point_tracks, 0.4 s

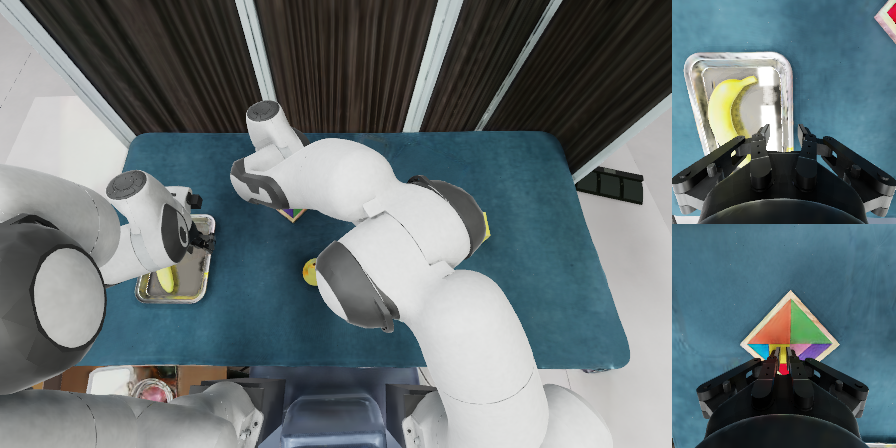R -146 -98 969, 1 41 91, 8 91 -41, 10. L -362 66 863, 0 41 91, 100 1 -1, 44. Camera 869, -1 -41 -91
0: (280.0, 167.8, 0.860)
1: (286.6, 186.5, 0.975)
2: (286.8, 195.4, 0.963)
10: (179.0, 231.1, 0.753)
11: (211.0, 249.1, 0.863)
12: (186.9, 248.7, 0.863)

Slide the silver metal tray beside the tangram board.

0: (280.0, 168.7, 0.864)
1: (286.6, 187.2, 0.979)
2: (286.8, 196.1, 0.966)
10: (181.0, 233.5, 0.752)
11: (212.9, 251.1, 0.861)
12: (188.8, 250.9, 0.862)
